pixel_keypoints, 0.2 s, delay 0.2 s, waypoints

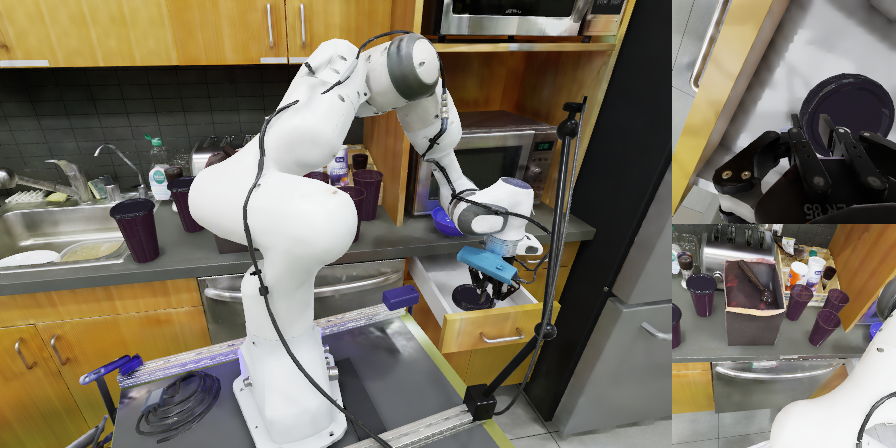R 410 208 983, 0 88 47, -63 -36 68, 27. Camera 710, 0 -88 -48

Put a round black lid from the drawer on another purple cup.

R659561499656620503644609497
